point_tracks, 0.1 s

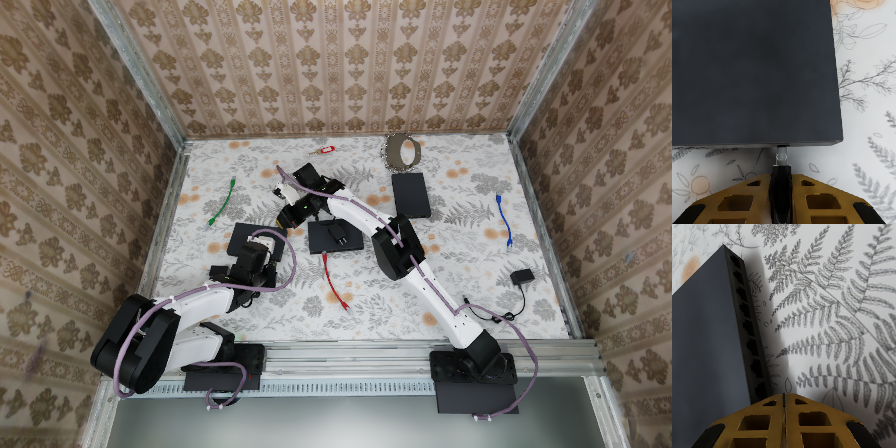R -167 -5 1110, -75 40 53, 38 -40 84, 0. L -194 119 1041, 12 -14 98, 99 13 -11, 9. Camera 975, -3 -50 -86
0: (308.7, 205.3, 1.047)
1: (278.7, 223.8, 1.102)
2: (282.0, 221.2, 1.119)
10: (252.3, 278.5, 0.923)
11: (272.0, 267.1, 1.040)
12: (262.2, 265.7, 1.043)

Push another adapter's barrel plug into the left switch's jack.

10: (252.7, 278.1, 0.921)
11: (270.7, 266.2, 1.038)
12: (263.8, 265.2, 1.040)
